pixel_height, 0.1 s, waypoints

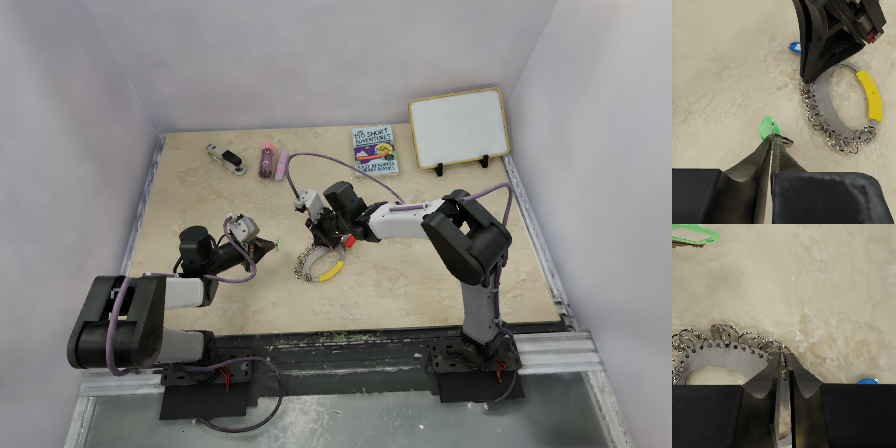R -59 845 460, -69 69 22, 38 8 92, 4. L -173 796 421, 77 25 59, 61 0 -79, 2. Camera 879, -1 86 52, 100 1 0

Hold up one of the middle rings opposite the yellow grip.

R316239036501499501496 L270245082501500499498
